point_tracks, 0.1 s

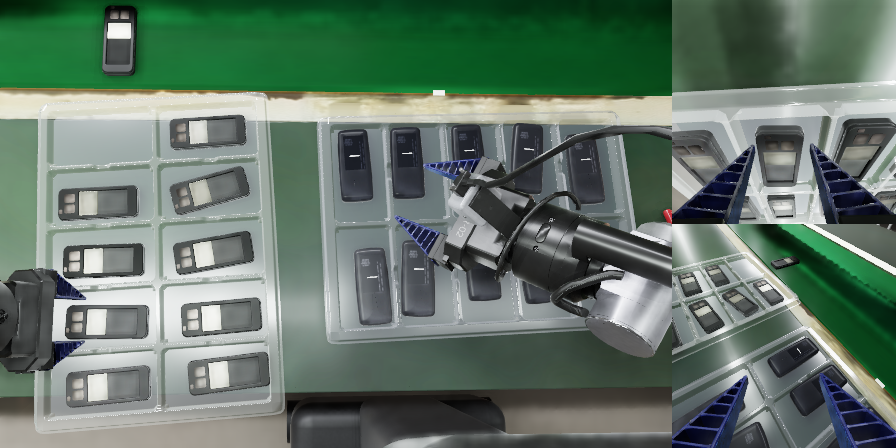R 100 -38 755, -75 -36 56, 49 -86 11, 74. L -350 130 813, 18 17 97, -4 -98 18, 57. Camera 862, 6 -19 -98
0: (502.1, 228.0, 0.688)
1: (397.7, 225.7, 0.750)
2: (433.6, 161.5, 0.760)
10: (14.8, 318.8, 0.697)
11: (78.2, 291.6, 0.820)
12: (76.0, 349.2, 0.806)

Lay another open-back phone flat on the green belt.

0: (502.2, 228.0, 0.688)
1: (397.8, 225.7, 0.750)
2: (433.6, 161.5, 0.760)
10: (16.6, 320.2, 0.699)
11: (79.6, 293.3, 0.822)
12: (77.4, 350.1, 0.809)
